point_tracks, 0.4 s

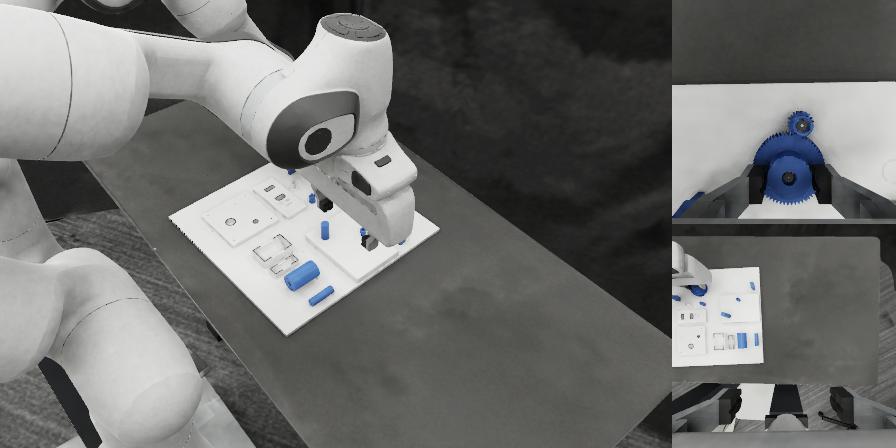R 15 -4 870, -1 70 71, 64 55 -54, 78. L -12 -99 1362, -1 71 70, 66 53 -53, 36. Camera 922, 0 -71 -71
0: (349.5, 150.6, 0.785)
1: (324.0, 201.6, 0.897)
2: (371.4, 242.1, 0.844)
10: (330.4, 129.7, 1.278)
11: (339.3, 183.2, 1.347)
12: (321.7, 170.0, 1.377)

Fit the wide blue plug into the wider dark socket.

10: (334.5, 120.9, 1.252)
11: (345.5, 177.4, 1.318)
12: (323.4, 161.2, 1.355)
